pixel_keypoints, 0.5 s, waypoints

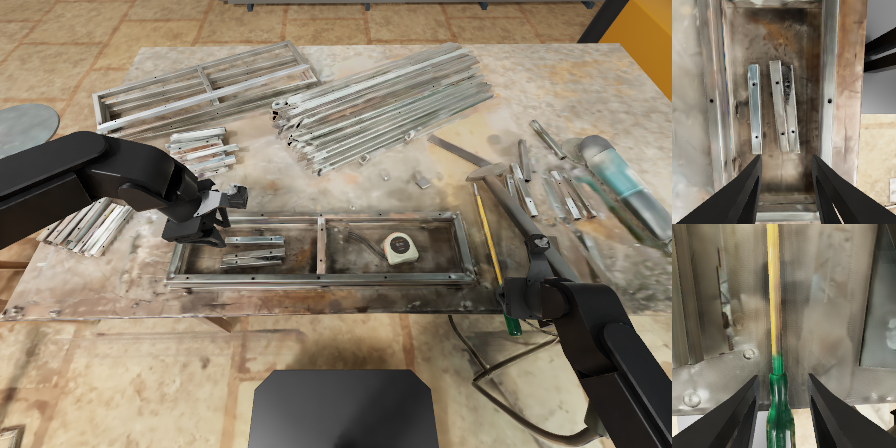R 338 137 578, 1 16 99, 100 3 -1, 37. L -206 18 539, 29 49 82, 1 86 -51, 39. Base. Camera 592, 0 -50 -87

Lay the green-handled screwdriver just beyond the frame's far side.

R715615506655607505688608505 L334455492381535490389489495 B500500500
